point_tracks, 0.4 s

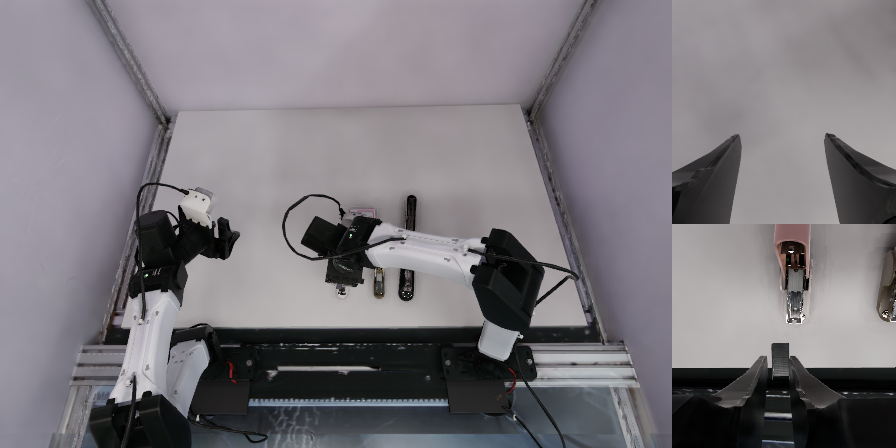R 10 125 918, -7 20 98, 99 16 4, 12. L -257 10 916, 39 -51 76, 91 35 -23, 59. Camera 957, -3 -49 -87
0: (345.4, 275.1, 0.801)
1: (333.5, 278.0, 0.918)
2: (347.3, 280.1, 0.919)
10: (186.8, 259.3, 0.825)
11: (237.3, 234.7, 0.907)
12: (207.8, 222.5, 0.925)

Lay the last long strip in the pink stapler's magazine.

0: (344.8, 277.6, 0.824)
1: (335.9, 279.1, 0.942)
2: (347.2, 281.1, 0.942)
10: (186.8, 259.3, 0.825)
11: (237.5, 234.7, 0.907)
12: (207.5, 222.4, 0.926)
